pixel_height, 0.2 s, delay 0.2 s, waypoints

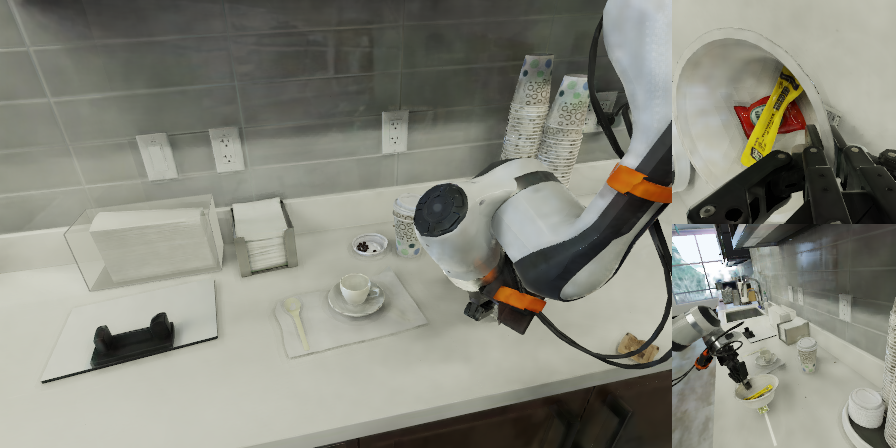R 280 461 529, 49 77 42, -58 64 -51, 11. Camera 527, -2 48 88, 100 5 0

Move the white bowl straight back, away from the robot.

R487289066501500500499
